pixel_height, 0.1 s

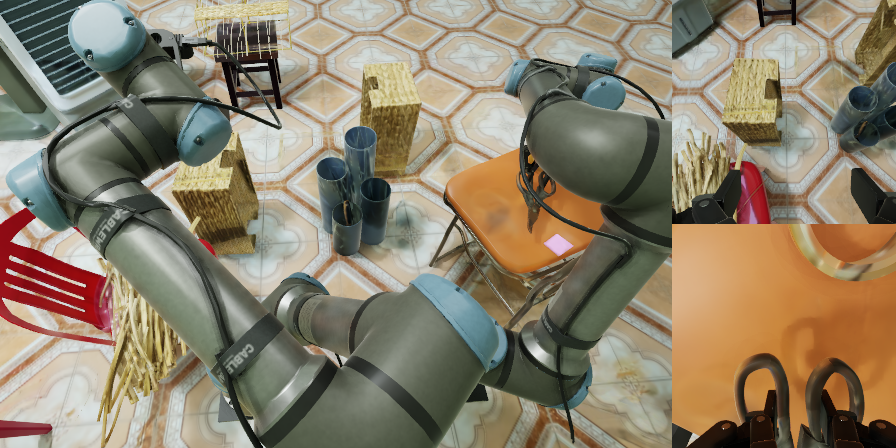R 544 783 659, -11 94 -32, 95 0 -32, 35. L -270 491 549, -5 86 51, 100 1 8, 88. Camera 1292, 0 83 55, 100 0 0

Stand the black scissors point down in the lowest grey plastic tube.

R521168548509495497465
